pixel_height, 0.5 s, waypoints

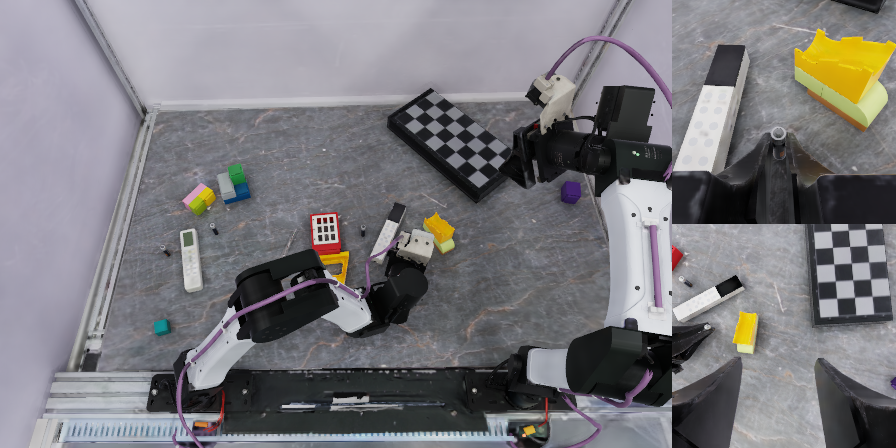R 291 658 500, -49 57 66, 81 1 58, 55. L 132 916 458, 30 19 93, 95 5 -32, 9. Camera 955, -3 87 49, 100 3 0

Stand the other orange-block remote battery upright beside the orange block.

R517158297501500499501 L408245050502494497491
